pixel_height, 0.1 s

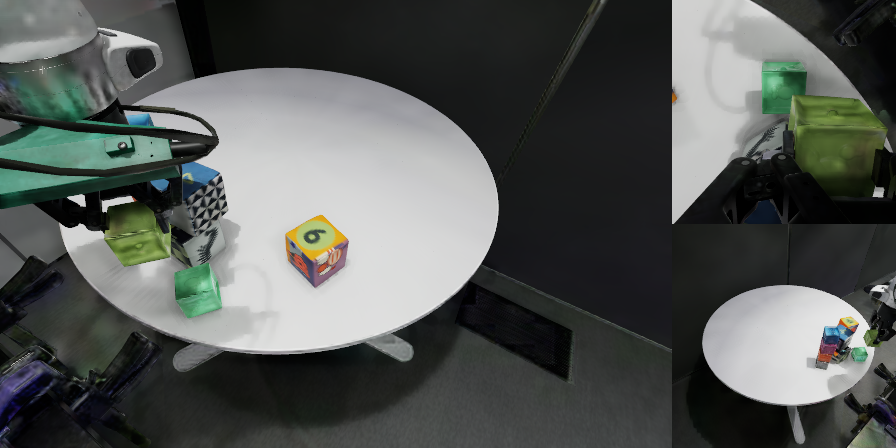R -215 314 263, -1 100 3, -93 0 -37, 48. Camera 493, 5 74 67, 100 -7 0

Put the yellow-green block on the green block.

R184256114497498499460
